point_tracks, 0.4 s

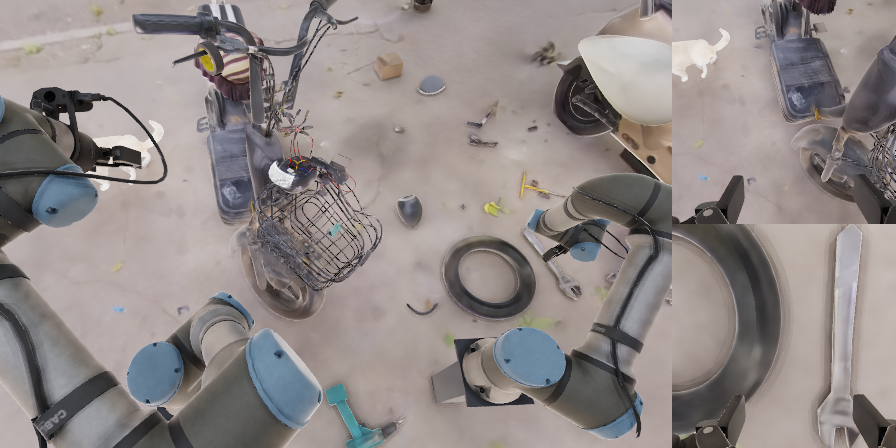R 862 128 1414, 2 50 86, 92 -35 18, 86. L -449 -120 734, -1 2 100, 100 -6 1, 88. Camera 1463, -2 -50 -87
0: (570.3, 242.5, 1.311)
1: (543.0, 261.4, 1.405)
2: (564.5, 251.5, 1.424)
10: (75.4, 153.0, 0.614)
11: (143.8, 164.2, 0.735)
12: (91.3, 167.2, 0.734)

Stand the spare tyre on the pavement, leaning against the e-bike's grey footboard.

0: (566.0, 241.2, 1.305)
1: (538.7, 260.2, 1.399)
2: (560.5, 250.2, 1.418)
